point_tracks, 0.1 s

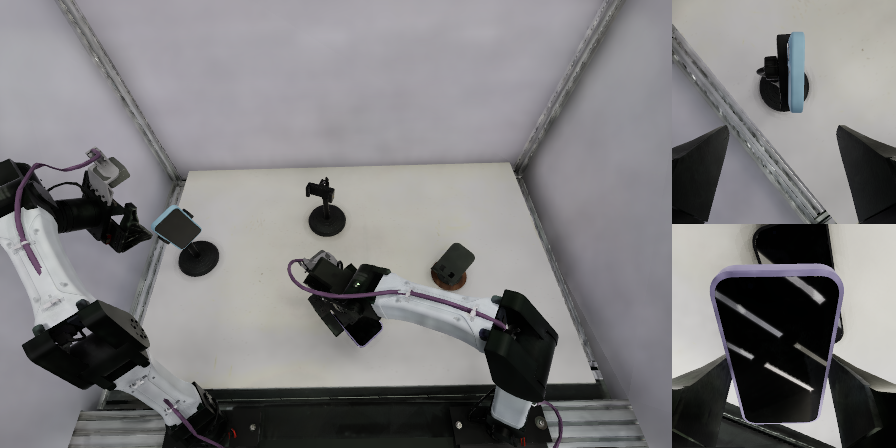R 31 202 839, -12 20 97, 76 -61 22, 76. L -426 -9 757, 45 -17 87, 77 56 -29, 90. Camera 904, -2 -57 -82
0: (359.0, 312.8, 0.722)
1: (333.7, 324.5, 0.828)
2: (364.7, 297.3, 0.849)
10: (71.0, 230.7, 0.652)
11: (149.9, 234.9, 0.741)
12: (117.9, 205.5, 0.773)

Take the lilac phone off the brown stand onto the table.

0: (345.6, 316.3, 0.722)
1: (327.5, 327.0, 0.827)
2: (342.8, 308.2, 0.844)
10: (71.0, 230.7, 0.652)
11: (150.1, 235.1, 0.741)
12: (117.8, 205.4, 0.773)
